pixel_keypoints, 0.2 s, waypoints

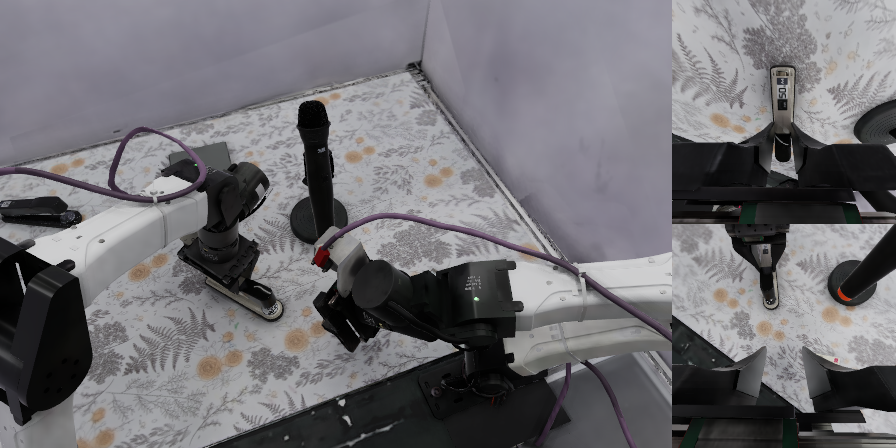R 3 126 681, -66 -4 75, 57 -67 47, 55. L -169 97 763, -21 47 86, 50 -70 51, 26. Camera 729, -1 -58 -82

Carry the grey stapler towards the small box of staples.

R562648499486655498516594501 L406542499407579491400592508
